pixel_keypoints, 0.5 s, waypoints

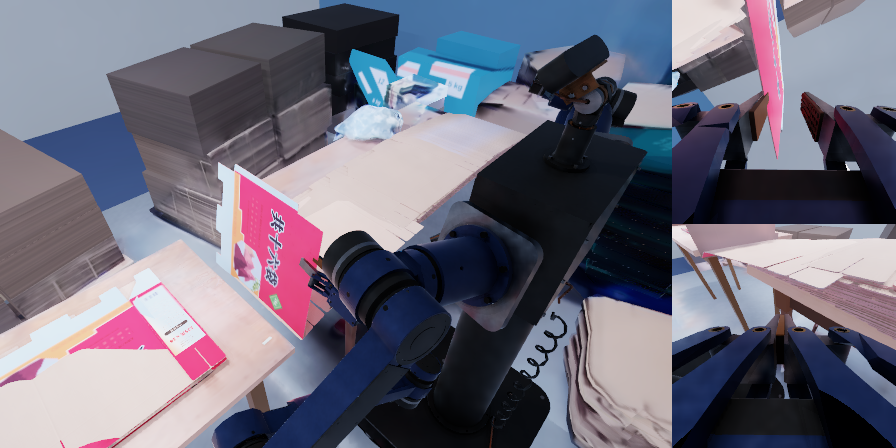R 322 50 1256, -87 39 32, -1 -65 76, 0. L -56 88 892, -68 -54 49, -66 17 -73, 34. Camera 887, 0 -76 -65

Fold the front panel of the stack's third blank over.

L525623590483581587496584595
